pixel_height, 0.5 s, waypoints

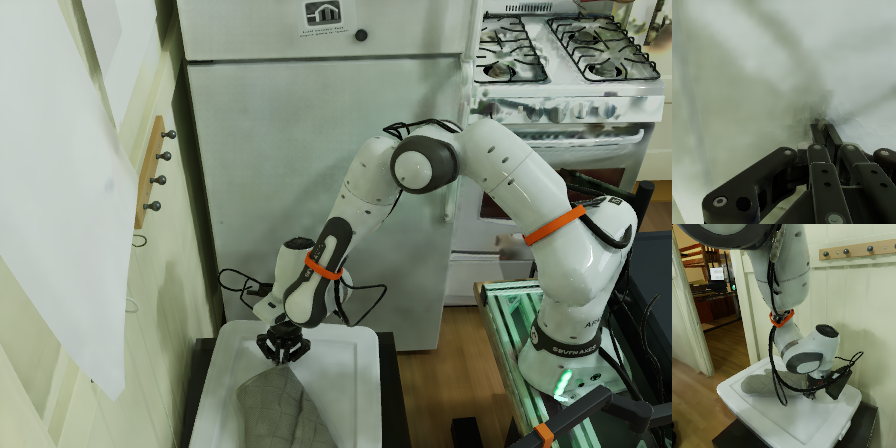R -136 1310 990, -16 95 -26, 99 16 -1, 8. Camera 1460, 0 65 76, 100 0 0

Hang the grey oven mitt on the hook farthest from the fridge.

R280337317519481505492
